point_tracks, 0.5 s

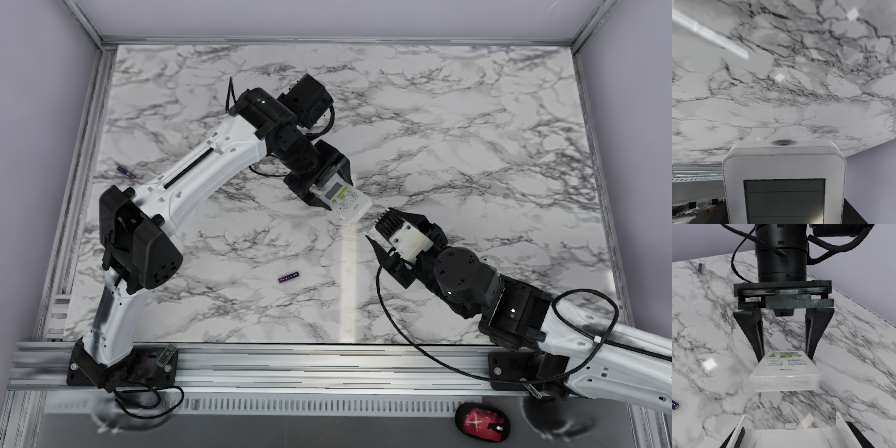R 78 6 700, -62 -55 56, 67 -74 2, 54. L 2 -57 799, 54 50 68, 67 -75 2, 55. Camera 863, 0 -30 -95
0: (438.7, 272.2, 0.632)
1: (368.3, 244.3, 0.699)
2: (398.6, 210.9, 0.701)
10: (298.5, 154.7, 0.717)
11: (350.2, 178.8, 0.799)
12: (323.7, 208.5, 0.798)

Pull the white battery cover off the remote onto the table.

0: (422.1, 273.9, 0.653)
1: (369.9, 242.3, 0.745)
2: (404.4, 223.1, 0.750)
10: (275.1, 153.9, 0.711)
11: (329.3, 179.4, 0.792)
12: (304.0, 206.5, 0.793)
